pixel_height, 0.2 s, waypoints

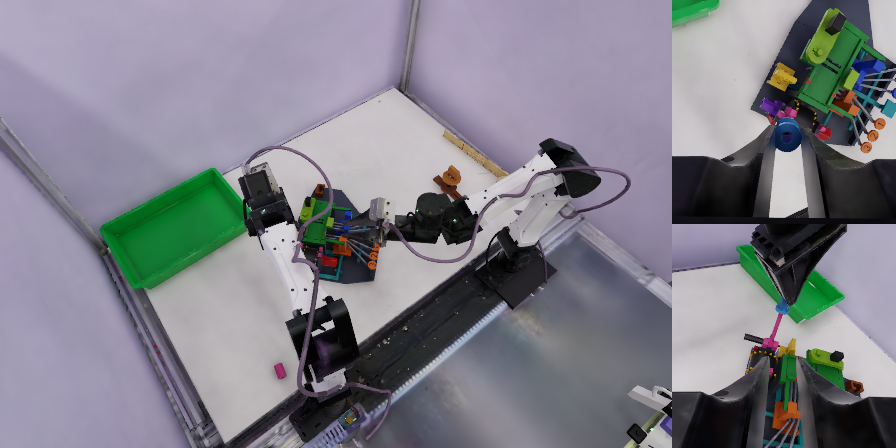R 22 798 519, -99 5 12, 10 -33 94, 23. L -132 837 559, -3 75 66, 93 -22 30, 24. Camera 1055, 0 83 55, 100 0 0

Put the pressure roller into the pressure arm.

R347229257500500501499 L285226206500499500476
